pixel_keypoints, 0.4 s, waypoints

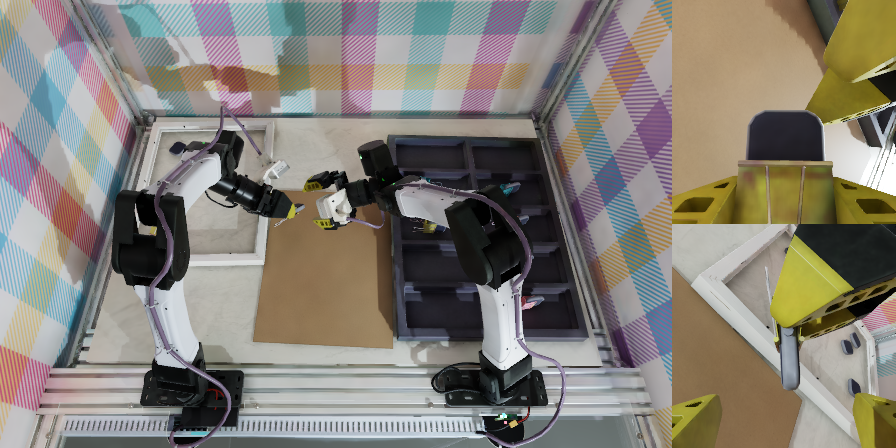R -53 -44 997, -92 19 34, -30 -91 -30, 66. L -112 -26 991, 75 39 54, 55 9 -83, 41. Camera 960, -1 -51 -86

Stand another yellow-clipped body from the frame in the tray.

R514455504473500508459446503 L404448499456484505445481495
